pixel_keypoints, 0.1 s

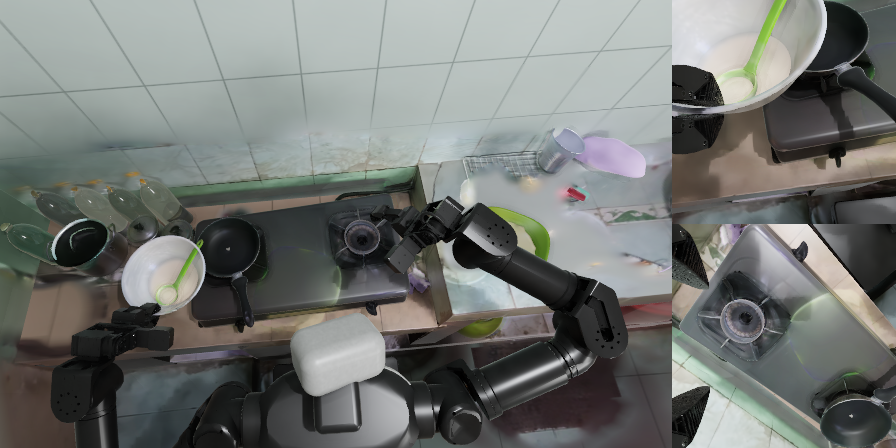R 129 24 989, -34 13 93, -71 -68 -16, 92. L -493 241 1028, 3 -3 100, -9 100 3, 4. Camera 1406, 0 -41 -91

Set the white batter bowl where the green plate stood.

R572506500 L286663531310648527310640528
